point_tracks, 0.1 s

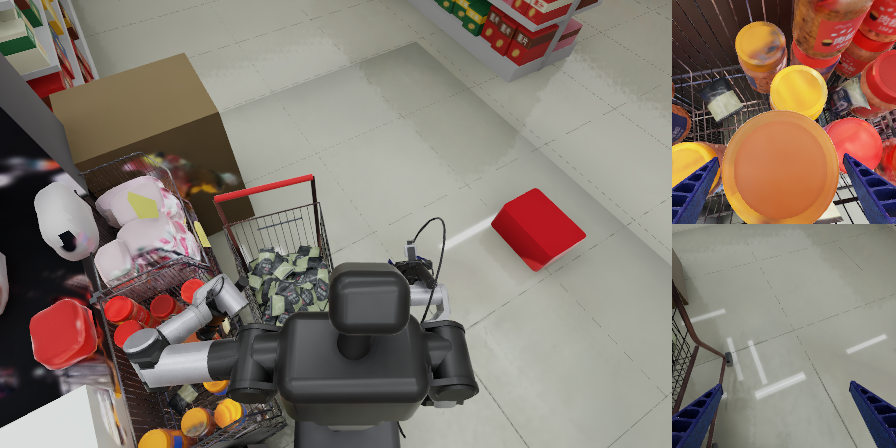R 260 133 1404, -11 -37 92, 99 -12 6, 103. L -480 372 1236, -60 58 54, -35 -81 48, 102. Camera 1485, 0 -51 -86
0: (412.8, 274.0, 1.293)
1: (387.7, 260.6, 1.400)
2: (419.0, 256.4, 1.408)
10: (209.3, 318.1, 1.171)
11: (191.6, 317.0, 1.265)
12: (197.6, 351.2, 1.207)

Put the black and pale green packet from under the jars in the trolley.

10: (209.4, 318.0, 1.171)
11: (191.6, 316.8, 1.265)
12: (197.6, 351.3, 1.206)
